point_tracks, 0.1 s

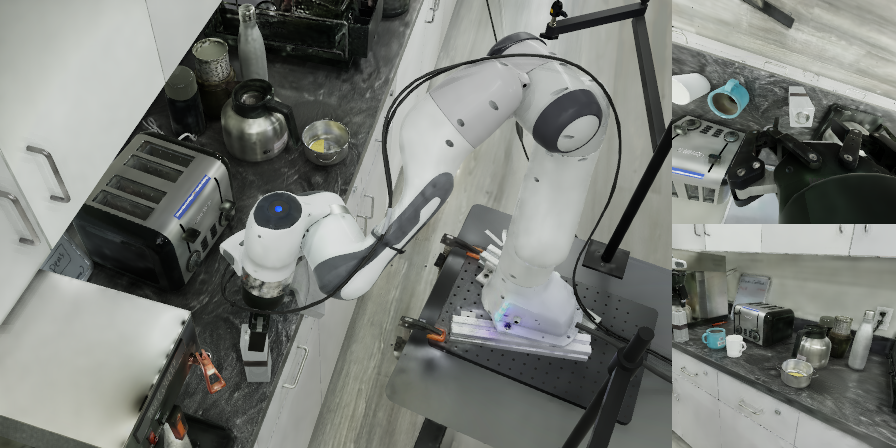R -144 189 1302, -17 61 78, -2 79 -62, 88. Camera 1315, 0 -62 -78
0: (263.3, 292.3, 1.208)
1: (259.6, 302.0, 1.335)
2: (254.6, 353.8, 1.268)

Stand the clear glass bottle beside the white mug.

0: (262.7, 293.6, 1.213)
1: (258.7, 305.0, 1.337)
2: (253.9, 353.4, 1.274)
